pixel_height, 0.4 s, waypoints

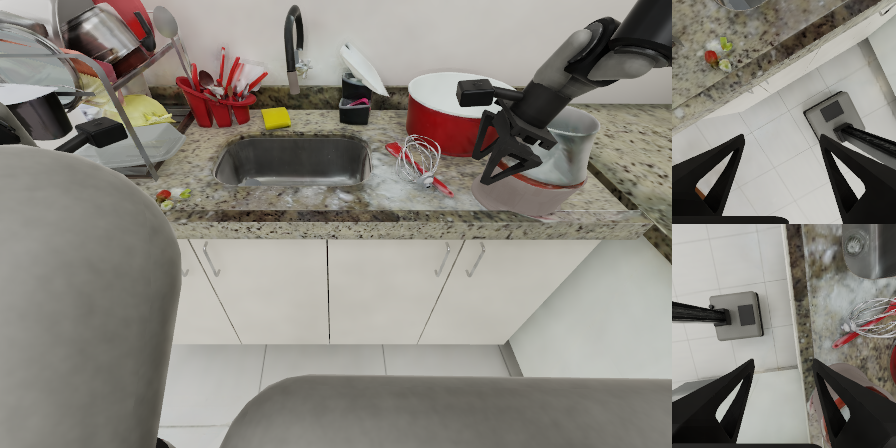R 243 281 416, -34 94 4, 13 0 99, 69. L -336 317 332, 19 93 33, 86 0 -50, 89. Base. Camera 476, 0 71 71, 100 0 0

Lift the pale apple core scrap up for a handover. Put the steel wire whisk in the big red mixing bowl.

R484166194499500499502 L114216158499500500499 B519501500
